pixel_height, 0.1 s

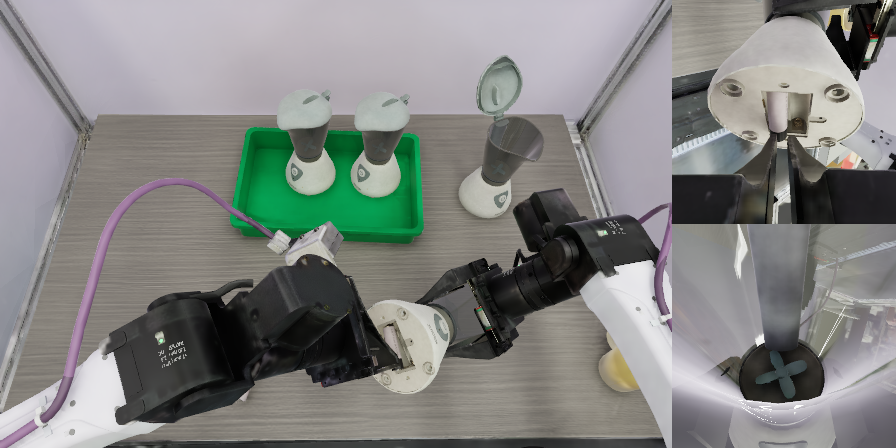R 130 602 195, -70 71 -10, 39 26 -88, 62. L 58 532 141, 65 68 34, 71 -70 5, 6. Camera 850, 0 86 50, 100 -1 0

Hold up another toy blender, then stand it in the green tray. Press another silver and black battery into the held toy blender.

R433327248500500500460 L386355312499500501501
